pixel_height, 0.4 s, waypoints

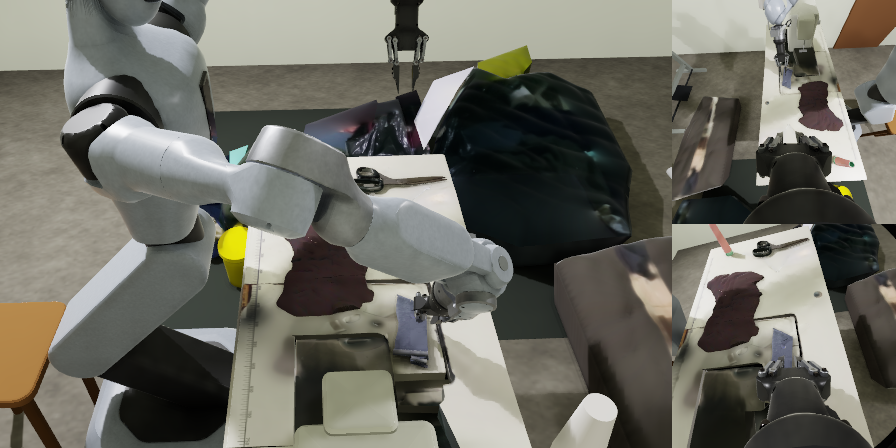R 170 869 750, -10 89 44, 99 13 -3, 24. L 150 596 1177, 1 90 -44, -100 0 -1, 30. Camera 894, 0 64 77, 100 0 0

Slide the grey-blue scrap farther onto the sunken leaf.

R434303100500500500501 L405088297500500500501
